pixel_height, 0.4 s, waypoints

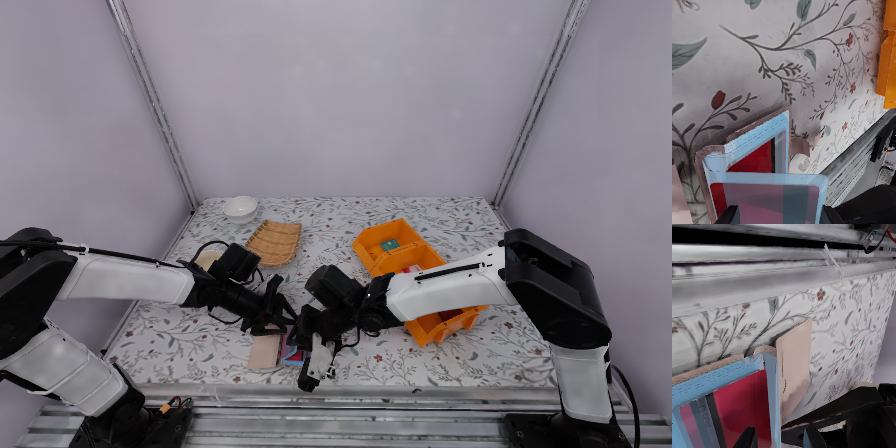R -94 598 321, -70 71 2, -71 -70 2, 25. L -116 604 368, 72 70 -2, 70 -72 1, 43. Camera 666, -1 64 77, 100 1 0

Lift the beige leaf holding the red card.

R296343068500500500480 L289325062500500500494
